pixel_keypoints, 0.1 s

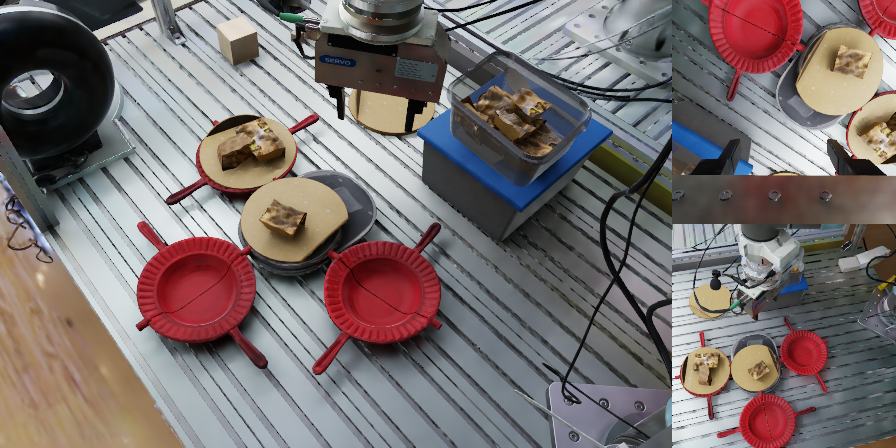R 49 -134 717, -2 59 81, -97 -19 12, 76. Camera 729, 2 -59 -81

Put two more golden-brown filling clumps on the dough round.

R556214507586344508508328504
